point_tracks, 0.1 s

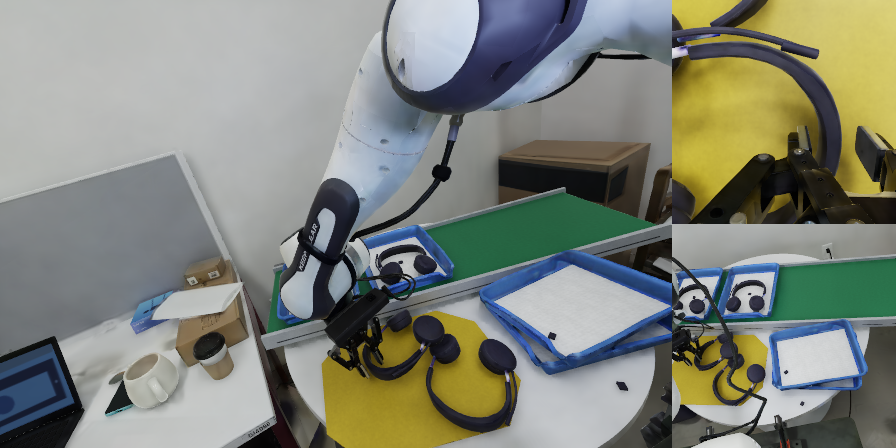R 79 315 652, 49 86 17, -78 51 -37, 39. Camera 599, -24 -88 -40
0: (345.6, 322.7, 0.631)
1: (381.2, 356.8, 0.662)
2: (361.7, 375.3, 0.641)

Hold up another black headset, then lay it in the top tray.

0: (348.7, 326.5, 0.635)
1: (382.9, 360.0, 0.669)
2: (363.8, 378.1, 0.647)
